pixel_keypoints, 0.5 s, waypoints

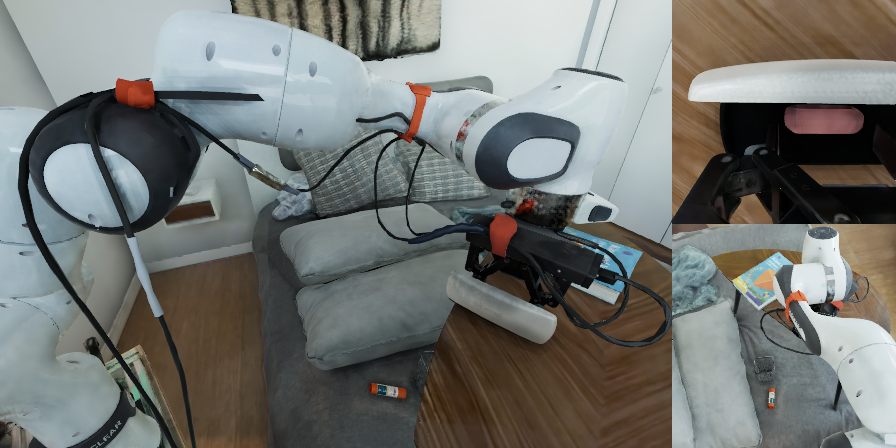R 276 130 535, -1 86 51, -75 -35 56, 72. Camera 404, -6 -86 -51

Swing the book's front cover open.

R699471385694585425658563392
